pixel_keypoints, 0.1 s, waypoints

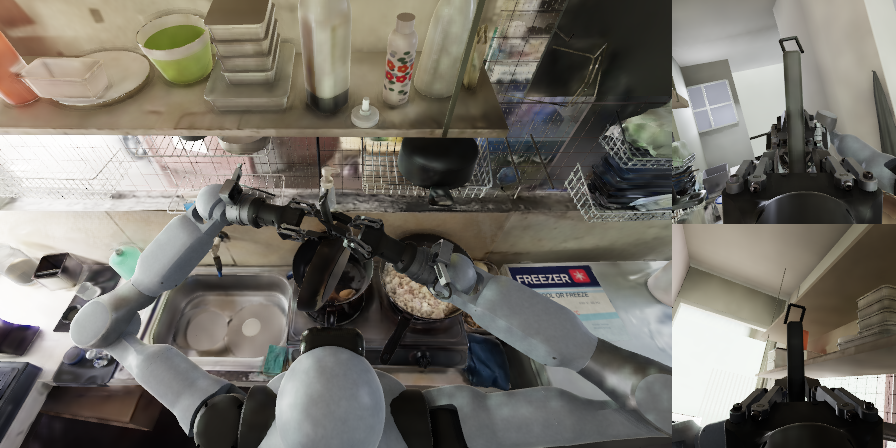R -21 -13 624, -89 -44 -13, 36 -84 41, 19. L -5 9 658, 93 19 -32, -32 86 -40, 39. Camera 1174, -2 -64 -76

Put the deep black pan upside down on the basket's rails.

R543528496489494500493481488 L448491504493528502503487506
